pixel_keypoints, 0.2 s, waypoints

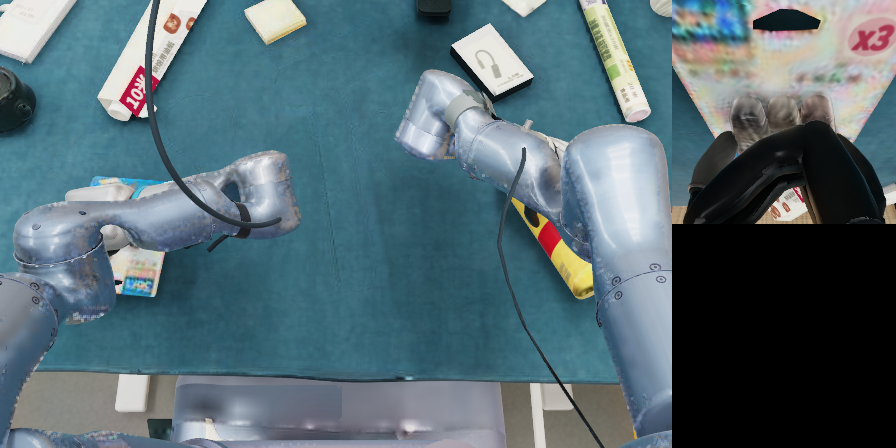R 290 -11 874, -20 49 85, 88 -29 38, 54, tips -24 94 114, -40 139 132, -35 80 77, -48 80 63, -63 76 56. L -290 -6 878, 6 -10 99, -100 -8 5, 73, tips 17 85 122, 32 147 133, 34 76 83, 44 79 65, 61 78 58. Camera 849, -1 -41 -91

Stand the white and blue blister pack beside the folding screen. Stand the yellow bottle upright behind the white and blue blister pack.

R770399477705486485733471475t500500500i500500500 L248508500262490499313496501t500500500
